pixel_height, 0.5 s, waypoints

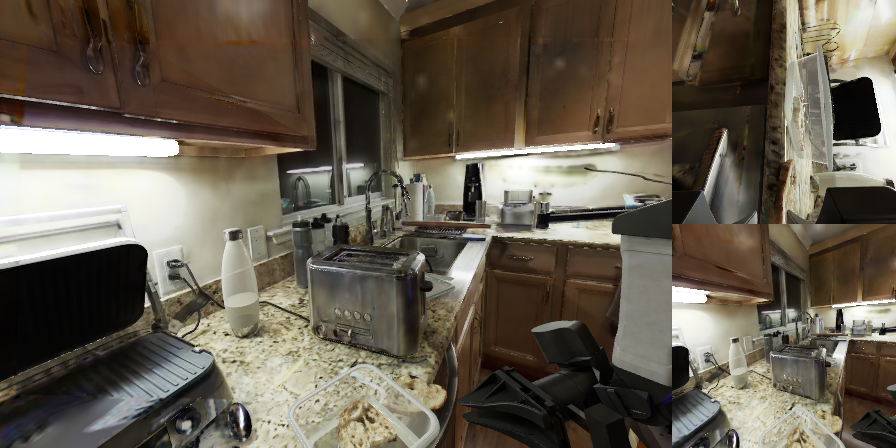R 196 387 390, -96 22 -16, -24 -96 12, 25. Camera 393, -1 18 98, 100 6 0

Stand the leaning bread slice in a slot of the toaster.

R467407009509494506502
